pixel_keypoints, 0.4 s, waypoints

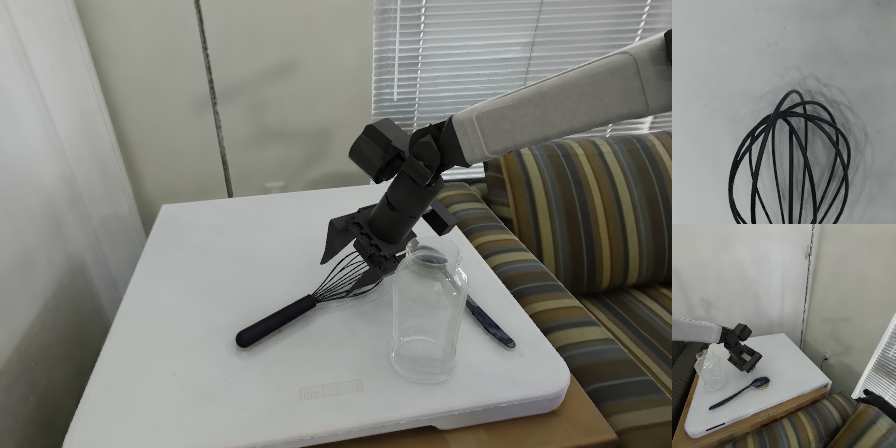R 3 74 619, -39 65 65, 57 72 -39, 59. Camera 431, -3 -86 -51

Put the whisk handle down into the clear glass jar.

R531515523481560521513625519
